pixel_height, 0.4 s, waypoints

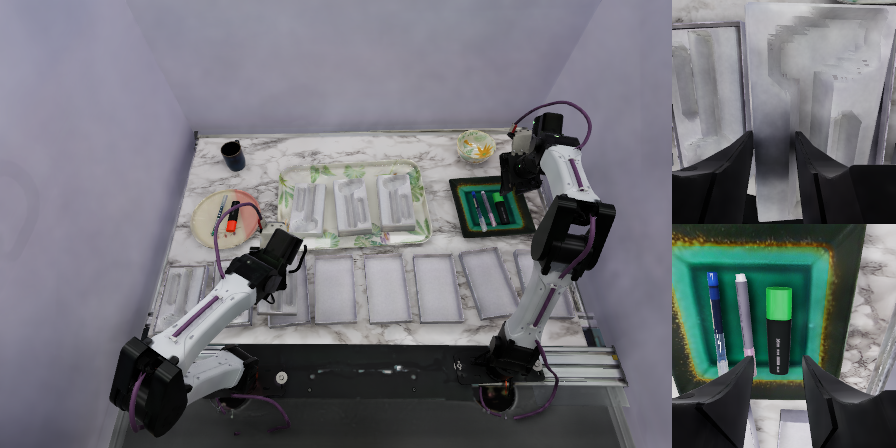R 454 864 618, -3 92 40, 100 0 6, 39. L -205 871 366, -24 80 54, 97 23 8, 34. Camera 962, -3 86 51, 100 3 0

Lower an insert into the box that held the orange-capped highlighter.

R510190098500500500501 L261278091507495503489
